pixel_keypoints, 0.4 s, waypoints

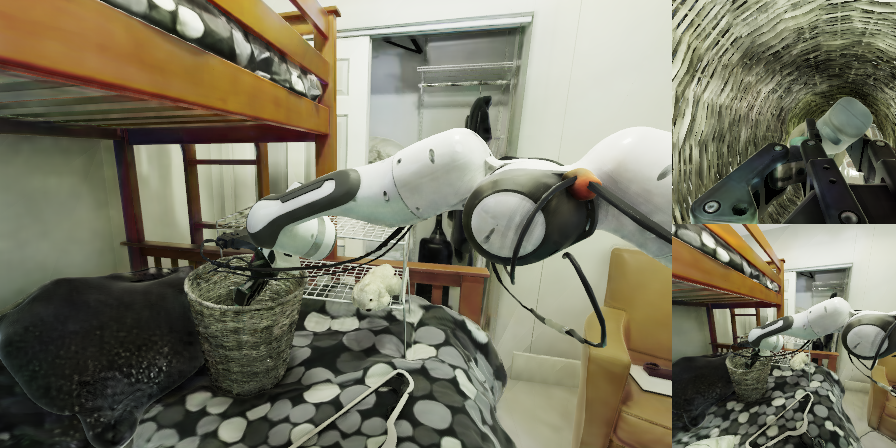R -231 206 789, -51 83 21, 23 -10 97, 25. Camera 547, 1 -98 -20

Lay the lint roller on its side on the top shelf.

R427566494402628512407623481
